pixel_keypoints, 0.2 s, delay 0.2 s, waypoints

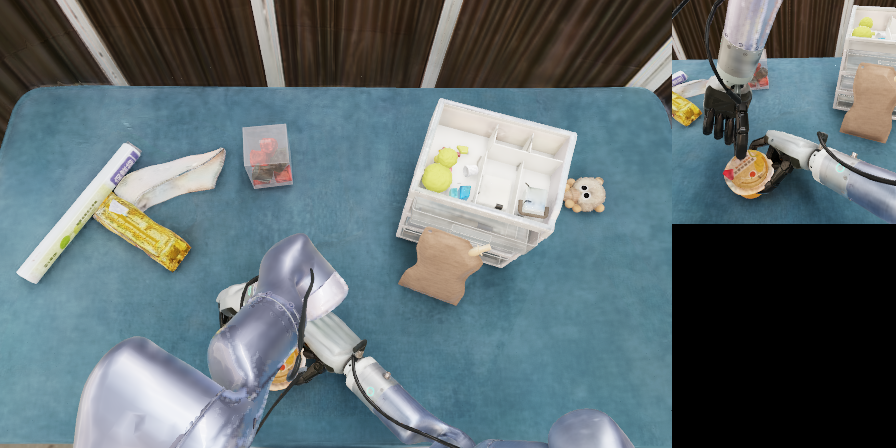R -91 231 798, -86 48 18, -41 -85 32, 57, tips -26 91 125, -39 137 139, -37 82 86, -50 86 73, -62 84 60. L -112 202 745, 24 90 37, -37 -27 89, 45, tips 4 94 120, 22 132 142, 25 85 86, 40 87 72, 54 84 62. Camera 857, 1 -36 -93

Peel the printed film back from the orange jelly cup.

R508655501451714511444688492t500499501i500500500 L410615448430696456442734445t500501498i500499500
